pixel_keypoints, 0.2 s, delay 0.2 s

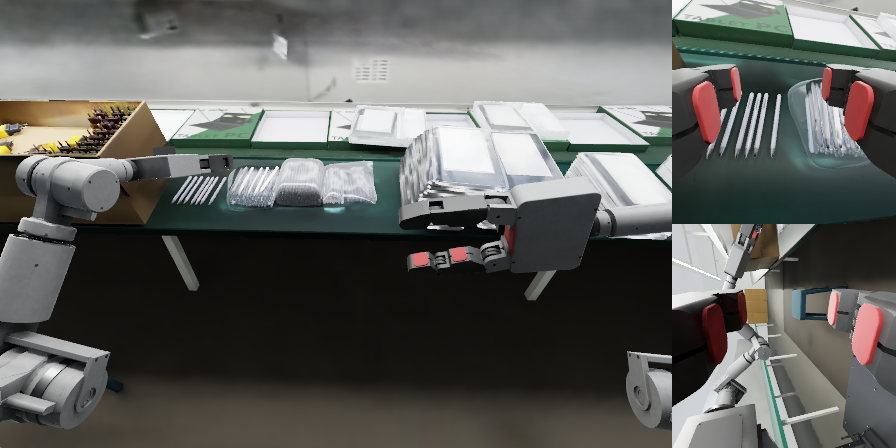R 145 36 614, -96 12 26, 26 74 62, 106. L -364 -169 902, 15 -23 96, 99 0 -16, 106. Base. Head 0 42. Camera 561, 0 -74 -67

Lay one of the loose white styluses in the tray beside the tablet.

R641518500 L352408523392388517361427526 E500500
